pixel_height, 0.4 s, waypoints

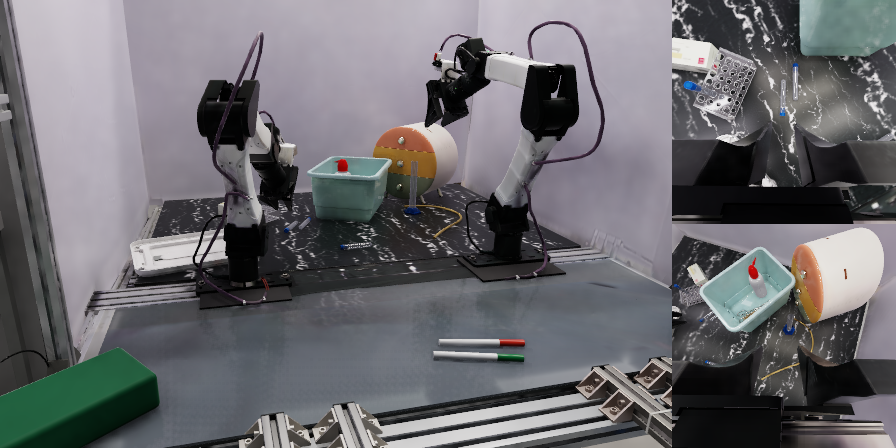R 279 157 1415, -48 49 73, 84 1 55, 58. L -142 366 1299, 21 61 77, 97 -1 -26, 36. Camera 456, 0 31 95, 100 0 0

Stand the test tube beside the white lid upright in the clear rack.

R436120300 L284208078504503499501
